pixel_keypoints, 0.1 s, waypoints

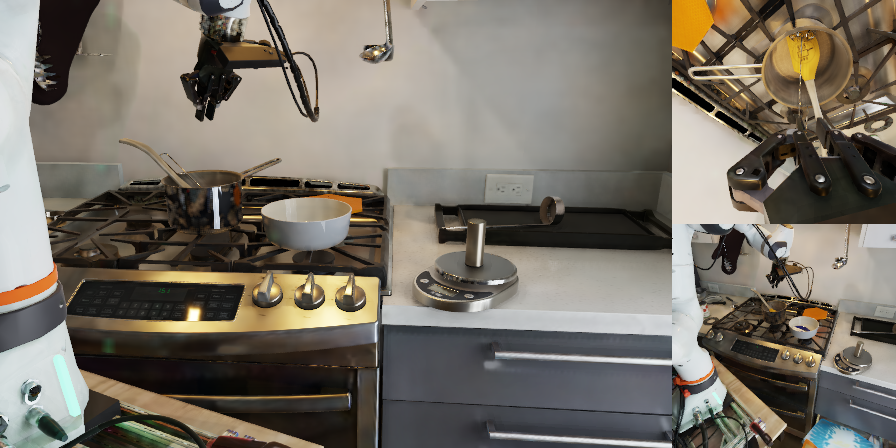R -270 -228 1156, -30 79 54, -65 24 -72, 22. Camera 414, -1 -95 -30

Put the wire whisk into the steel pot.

R382256504377335503363337507
